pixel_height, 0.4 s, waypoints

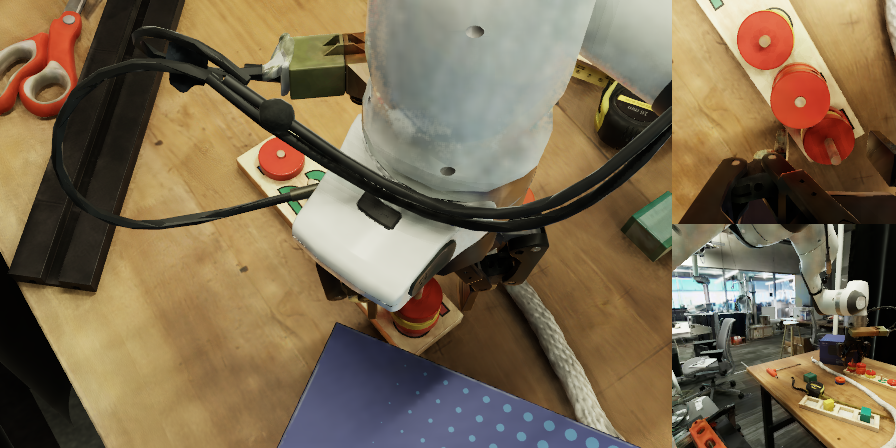R 59 529 222, 0 100 0, 100 0 9, 57. Camera 571, 0 88 47, 100 0 0

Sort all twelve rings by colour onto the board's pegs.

R419292046500500500500
